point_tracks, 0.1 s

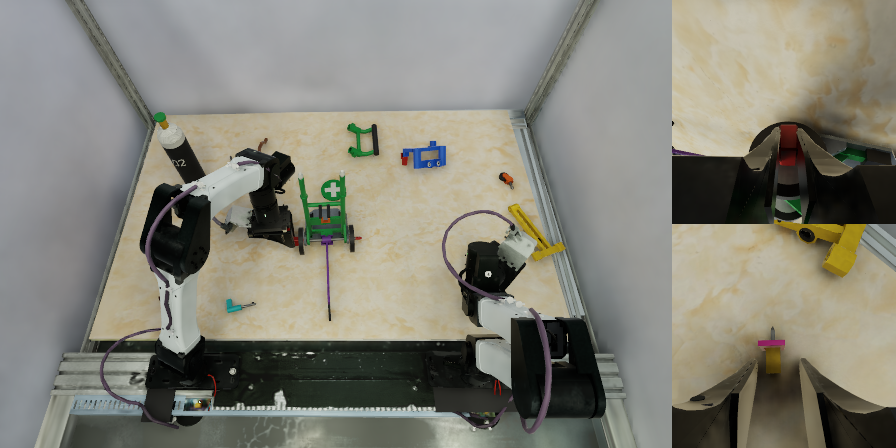R 392 105 989, 64 -31 70, 70 60 -38, 35. L -118 45 1023, 6 69 72, -4 -72 69, 14. Camera 946, -4 -49 -87
0: (478.5, 288.2, 0.905)
1: (488.6, 260.4, 1.000)
2: (507.8, 274.9, 0.979)
10: (281.4, 207.4, 0.936)
11: (289.0, 236.8, 1.034)
12: (288.5, 247.0, 1.011)

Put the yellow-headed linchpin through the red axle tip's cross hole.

0: (478.4, 287.5, 0.906)
1: (487.2, 259.1, 1.001)
2: (506.4, 272.8, 0.982)
10: (281.5, 207.4, 0.936)
11: (288.9, 238.8, 1.030)
12: (288.6, 244.9, 1.016)
